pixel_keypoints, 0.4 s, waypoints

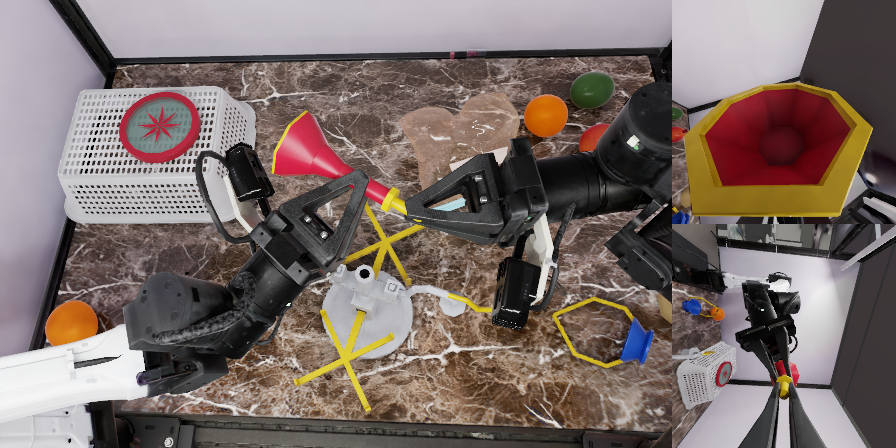R 73 -12 455, -99 15 -1, -4 -35 -94, 10. L 19 -35 467, 66 -73 -15, -22 -1 -98, 16. Camera 850, -7 -41 -91

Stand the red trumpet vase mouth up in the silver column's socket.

R717447501580493523586461481 L434585500518441517521444484
